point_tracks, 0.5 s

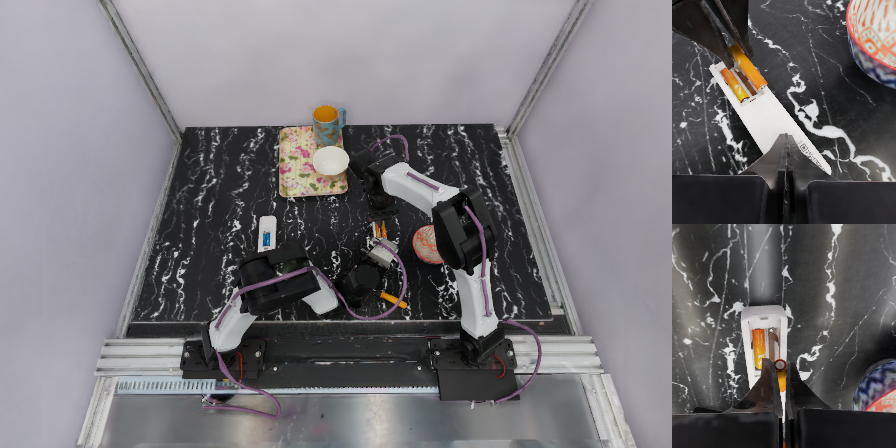R 133 -6 1048, 16 27 95, 98 -14 -13, 9. L 128 83 1014, 51 -62 60, 85 49 -21, 0. Camera 958, -1 -50 -86
0: (380.7, 208.8, 0.934)
1: (377.6, 222.7, 1.050)
2: (387.8, 221.2, 1.046)
10: (362.0, 285.4, 0.943)
11: (385.4, 255.9, 1.012)
12: (379.1, 252.3, 1.016)

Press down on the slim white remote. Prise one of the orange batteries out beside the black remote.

0: (380.9, 204.7, 0.920)
1: (378.1, 217.2, 1.036)
2: (385.2, 216.3, 1.034)
10: (359.8, 288.2, 0.952)
11: (382.3, 260.6, 1.029)
12: (376.2, 256.8, 1.032)
